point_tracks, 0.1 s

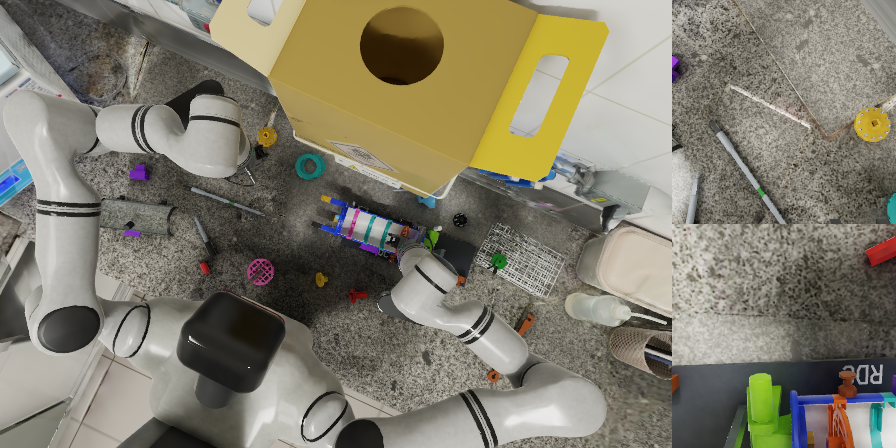R 153 37 840, 9 -13 99, -94 -33 4, 4. L -176 -117 760, -11 -3 99, 84 -54 7, 27. Camera 933, 0 -11 -99
0: (410.7, 251.4, 0.721)
1: (410.0, 242.2, 0.839)
2: (399.8, 238.7, 0.840)
10: (240.1, 157.6, 0.640)
11: (258.8, 159.8, 0.761)
12: (238.7, 172.3, 0.758)

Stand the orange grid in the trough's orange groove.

0: (410.3, 251.7, 0.726)
1: (408.8, 242.4, 0.844)
2: (400.3, 239.5, 0.845)
10: (240.2, 157.7, 0.640)
11: (259.1, 159.7, 0.761)
12: (238.7, 172.4, 0.758)
